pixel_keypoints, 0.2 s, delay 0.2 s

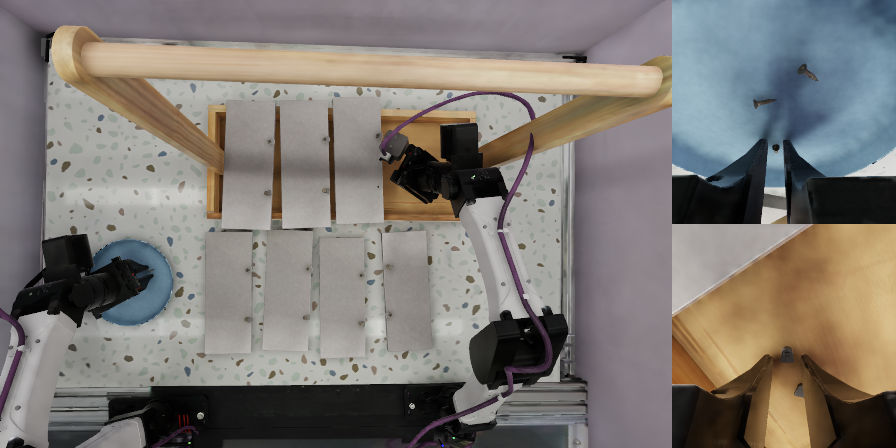R 160 -92 888, -45 -19 87, 48 -88 6, 22. L -396 104 861, -5 3 100, -47 -88 0, 14. Camera 900, 5 -1 -100

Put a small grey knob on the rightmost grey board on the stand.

R614443503570447502580421502 L281585500305566500311585500
